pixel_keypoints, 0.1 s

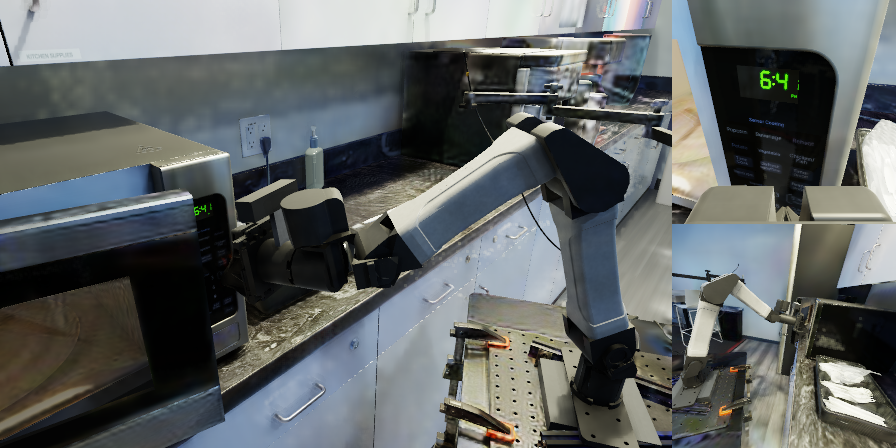R -157 83 644, -86 -6 51, 50 -36 79, 0. Camera 503, -1 -91 -41

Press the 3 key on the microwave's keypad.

R454603499384591500394581500
